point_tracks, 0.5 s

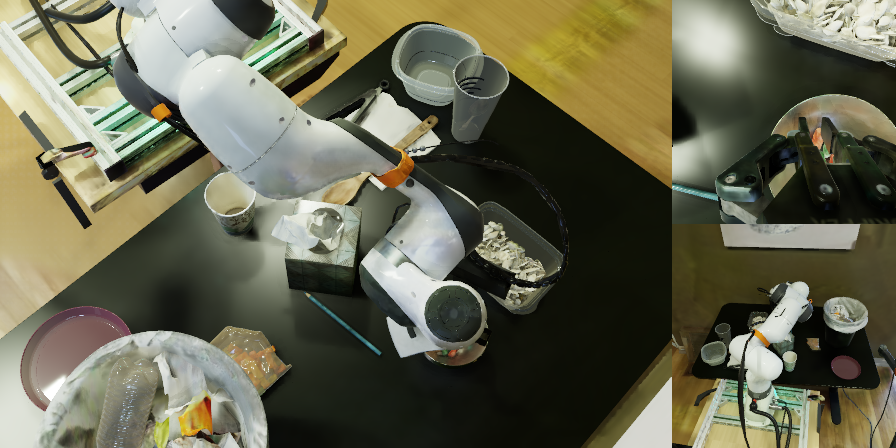R 189 162 1191, 14 16 98, 89 42 -20, 21. Camera 1168, 0 -46 -89
0: (450.0, 319.0, 1.074)
1: (437.7, 315.5, 1.195)
2: (460.1, 326.4, 1.187)

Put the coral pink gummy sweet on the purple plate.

0: (453.0, 325.0, 1.085)
1: (441.9, 322.7, 1.206)
2: (464.0, 334.3, 1.197)
